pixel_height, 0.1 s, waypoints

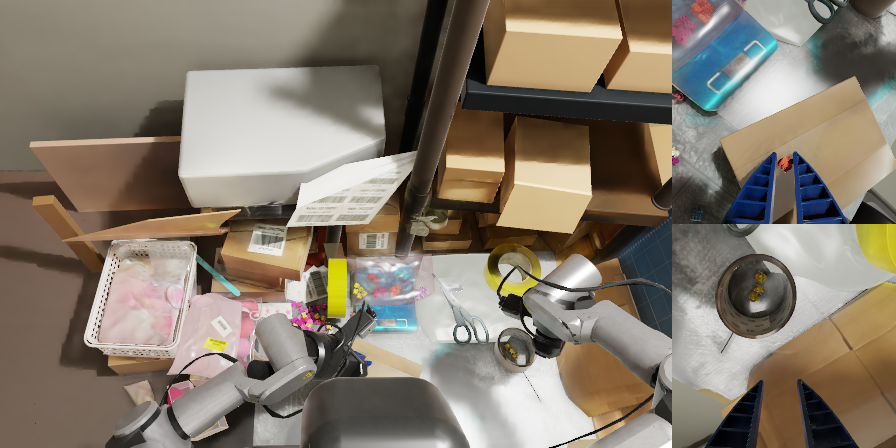R 477 1174 352, 27 96 -1, 52 -13 84, 30. L 80 1209 320, 55 82 16, 64 -29 -71, 14. Camera 1307, 2 88 47, 100 -2 0

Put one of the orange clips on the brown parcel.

R553343132500500500501 L364361101501500501499
